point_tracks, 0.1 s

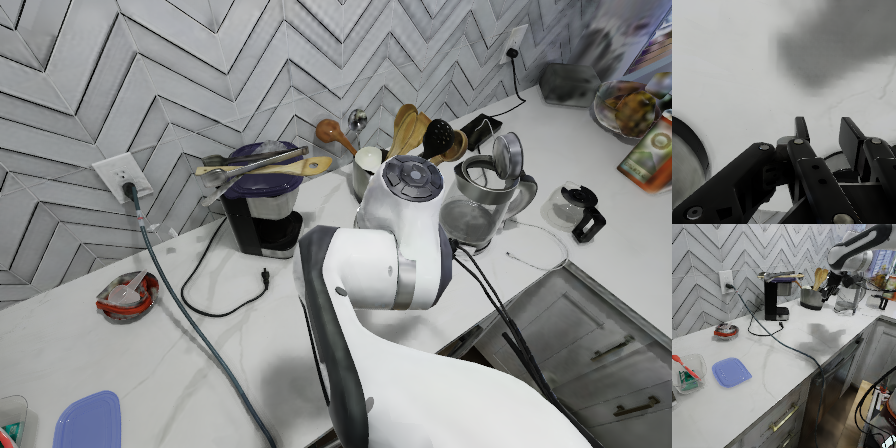R 56 74 683, -8 38 92, -83 49 -27, 29. Camera 761, 0 -63 -78
0: (373.9, 240.8, 0.572)
1: (372.6, 253.9, 0.689)
2: (353.2, 266.3, 0.676)

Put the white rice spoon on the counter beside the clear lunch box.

0: (381.8, 215.5, 0.596)
1: (378.7, 229.3, 0.715)
2: (360.1, 241.2, 0.703)
